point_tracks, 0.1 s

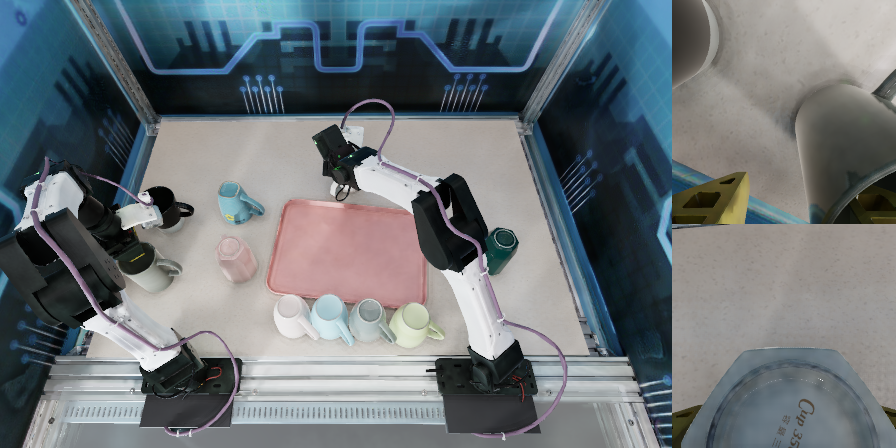R 37 -156 986, 11 -24 96, 99 10 -8, 76. L -457 48 851, 13 46 88, 53 72 -45, 40. Camera 850, -1 -50 -87
0: (346.4, 169.6, 0.871)
1: (332.1, 163.2, 0.990)
2: (368.3, 166.5, 0.982)
10: (98.6, 220.7, 0.745)
11: (138.8, 255.3, 0.837)
12: (131.1, 235.6, 0.864)

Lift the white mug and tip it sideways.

0: (346.3, 166.6, 0.861)
1: (336.0, 160.7, 0.979)
2: (363.7, 163.4, 0.974)
10: (96.5, 219.1, 0.740)
11: (137.3, 253.9, 0.833)
12: (129.5, 234.1, 0.860)
